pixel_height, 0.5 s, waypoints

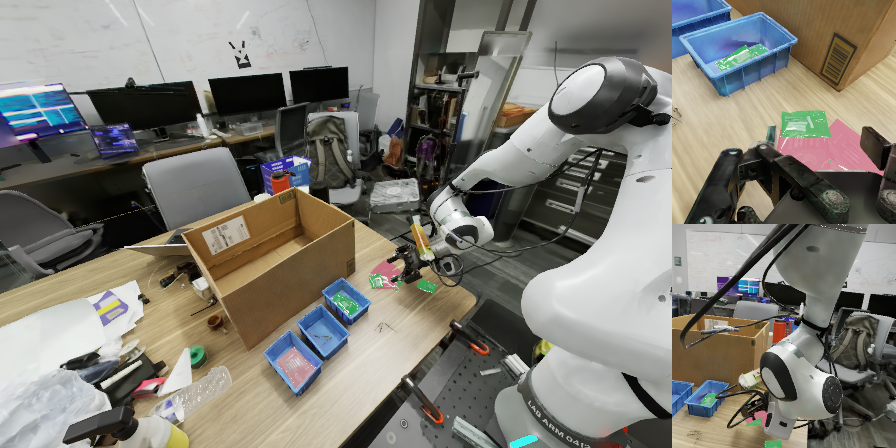R 158 669 616, -82 57 6, 0 -10 100, 75. Camera 738, -3 59 81, 100 5 0

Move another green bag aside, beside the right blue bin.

R380276043500500500501
